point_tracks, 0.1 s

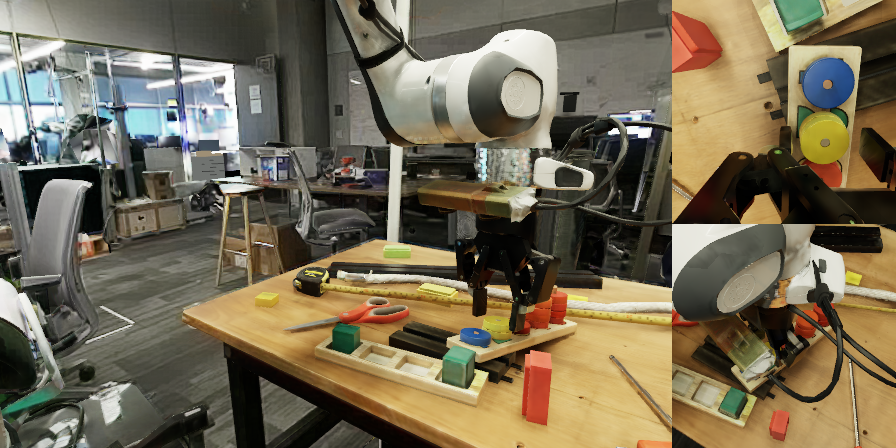R 211 121 552, -3 99 14, -52 -14 84, 50. Camera 298, -3 -98 -22
0: (505.6, 226.1, 0.536)
1: (521.2, 325.9, 0.523)
2: (475.8, 308.7, 0.582)

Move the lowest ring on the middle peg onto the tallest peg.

0: (506.8, 220.6, 0.535)
1: (524.7, 321.2, 0.520)
2: (475.2, 303.2, 0.584)
